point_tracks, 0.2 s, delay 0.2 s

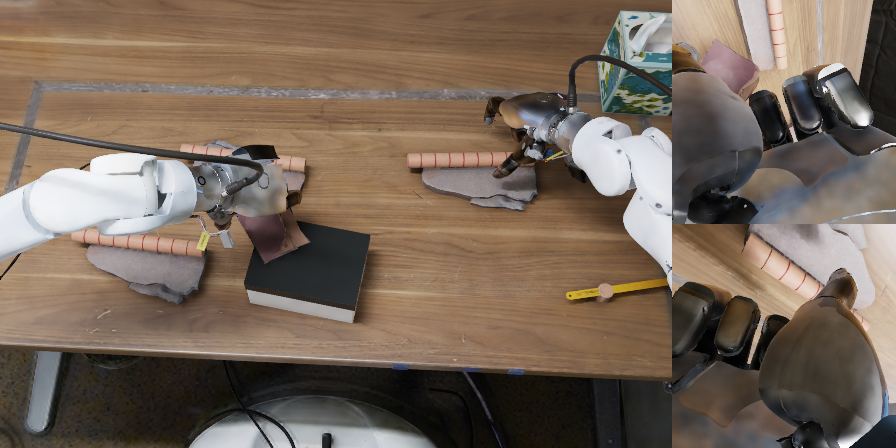R 252 -116 1217, -18 42 89, 5 91 -42, 82, tips -30 -122 242, -28 -217 242, -3 -143 149, 20 -139 146, 38 -145 136. L -120 -28 1116, -20 8 98, 88 -43 21, 85, tips -31 116 243, -32 215 243, -4 148 149, 15 150 144, 34 154 132. Camera 1114, 0 -44 -90
0: (530.4, 105.4, 1.110)
1: (494.8, 120.8, 1.238)
2: (504.1, 177.8, 1.195)
3: (-0.030, -0.122, 0.242)
4: (-0.028, -0.217, 0.242)
5: (-0.003, -0.143, 0.149)
6: (0.020, -0.139, 0.146)
7: (0.038, -0.145, 0.136)
10: (260.3, 194.2, 0.998)
11: (284.5, 188.8, 1.127)
12: (217.8, 220.3, 1.104)
13: (-0.031, 0.116, 0.243)
14: (-0.032, 0.215, 0.243)
15: (-0.004, 0.148, 0.149)
16: (0.015, 0.150, 0.144)
17: (0.034, 0.154, 0.132)

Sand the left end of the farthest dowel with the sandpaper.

0: (547.1, 105.0, 1.124)
1: (511.3, 120.3, 1.253)
2: (514.7, 177.1, 1.207)
10: (274.1, 199.2, 0.998)
11: (296.9, 190.8, 1.127)
12: (228.1, 222.8, 1.104)
15: (-0.004, 0.148, 0.150)
